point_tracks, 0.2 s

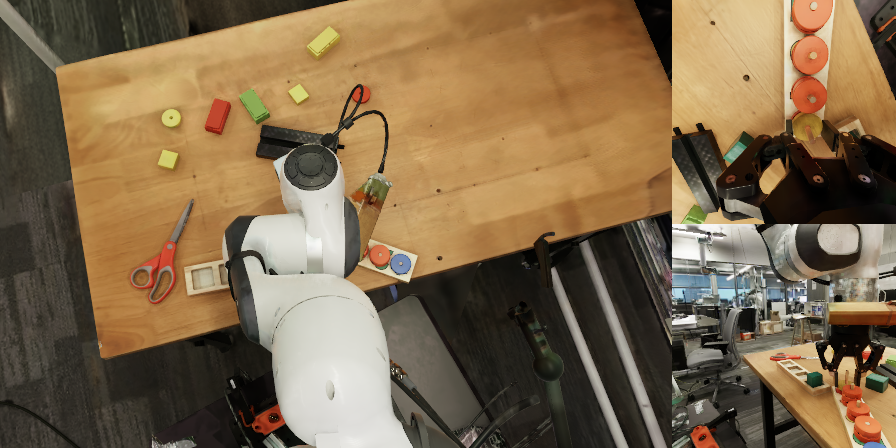R -36 14 1114, 0 26 97, -35 91 -24, 37. Camera 1118, 0 -26 -97
0: (313.5, 213.9, 0.998)
1: (321.6, 217.7, 1.121)
2: (310.3, 246.3, 1.108)

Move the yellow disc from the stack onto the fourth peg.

0: (313.8, 214.1, 0.993)
1: (318.4, 227.0, 1.112)
2: (314.3, 237.4, 1.107)
